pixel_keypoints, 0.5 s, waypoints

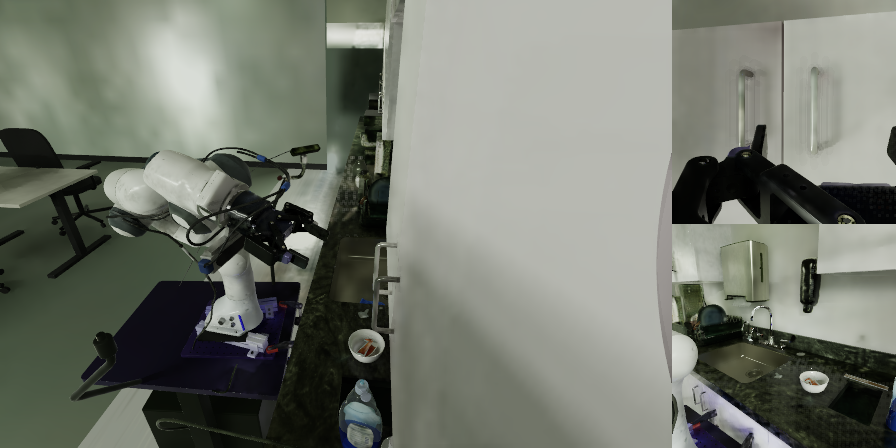R -30 45 568, 89 44 -13, 35 -46 82, 87. Camera 902, 0 -88 -47

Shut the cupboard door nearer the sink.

R425494504470569501495518508
